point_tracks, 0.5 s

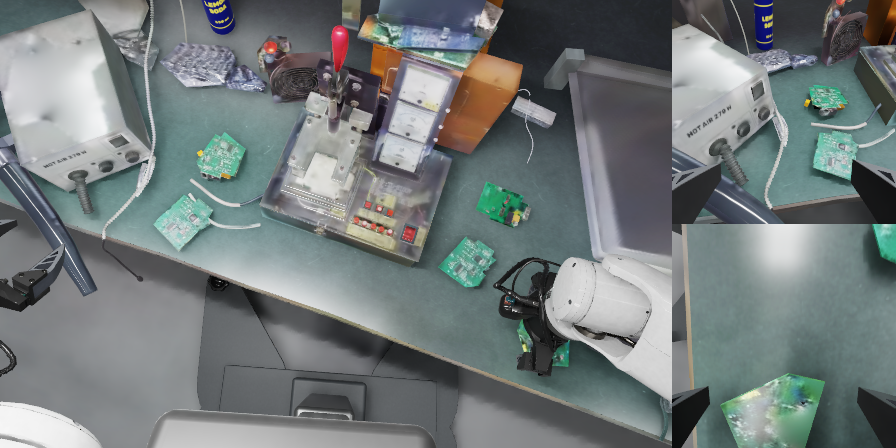R 320 175 803, 0 34 94, 28 -90 33, 89. L -424 21 683, 34 -55 76, 90 42 -10, 90. Camera 884, 0 -29 -96
0: (562.0, 318.4, 0.691)
1: (525.0, 363.1, 0.785)
2: (534.8, 298.5, 0.821)
10: (-47.0, 295.8, 0.592)
11: (66.6, 255.7, 0.678)
12: (0.9, 222.8, 0.689)

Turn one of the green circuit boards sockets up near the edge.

0: (565.3, 326.0, 0.694)
1: (535.9, 371.9, 0.787)
2: (544.3, 306.8, 0.823)
